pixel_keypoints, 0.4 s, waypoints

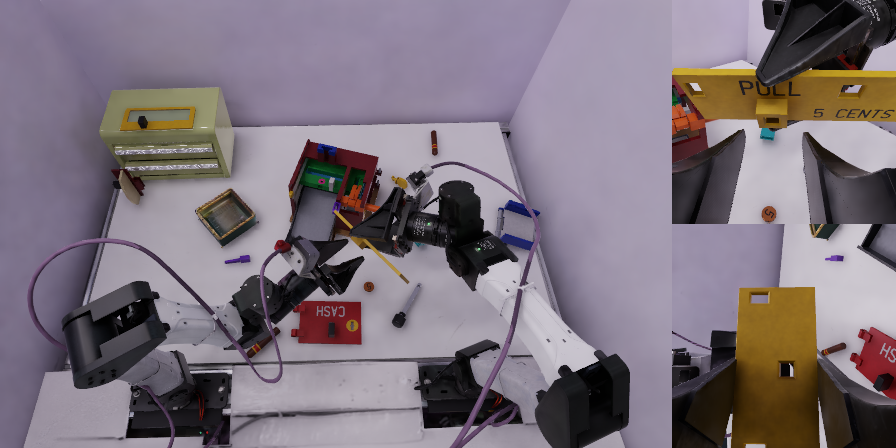R 52 21 807, -87 -17 46, 39 35 85, 62. L 27 52 812, 75 -65 11, 60 60 -52, 48. Camera 958, 1 -51 -86

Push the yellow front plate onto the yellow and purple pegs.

R586534500523511523530521479 L472593499528545497508516494
